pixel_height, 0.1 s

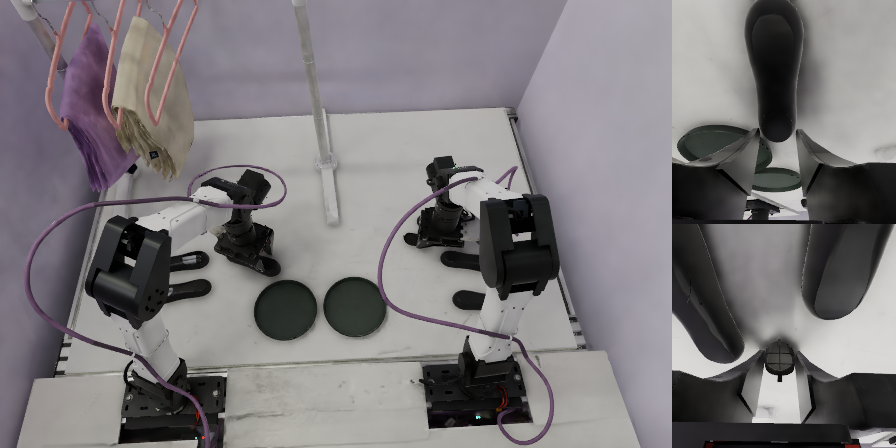R 201 949 508, 5 100 1, -16 2 -99, 32. L -182 927 448, -5 100 3, 37 -1 93, 41. Camera 967, -1 86 50, 100 1 0

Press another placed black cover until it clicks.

R414226080520488522489 L265248089515503470529
